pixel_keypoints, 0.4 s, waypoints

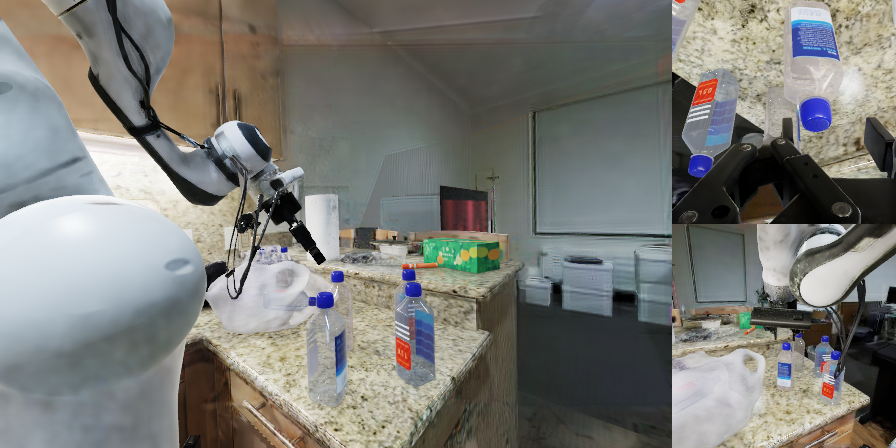R -42 78 634, 57 81 12, -16 -3 99, 56. Camera 319, -4 -100 -4

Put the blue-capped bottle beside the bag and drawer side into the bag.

R474516516505582520500573508
